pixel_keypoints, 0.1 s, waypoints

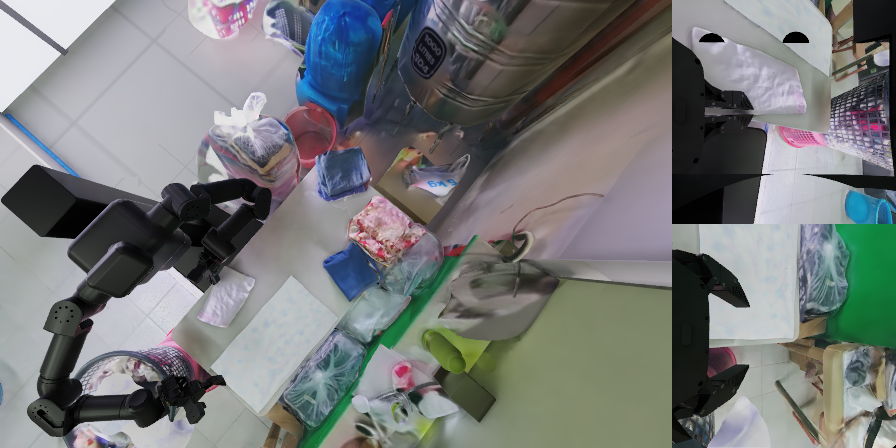R -506 724 1219, 32 49 81, -67 73 -17, 107. L -589 275 1378, -17 65 74, -89 -43 17, 9. Camera 1438, 1 -11 -99

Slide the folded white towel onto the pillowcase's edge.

R362753500393735500371771500 L368597494368612494370615496
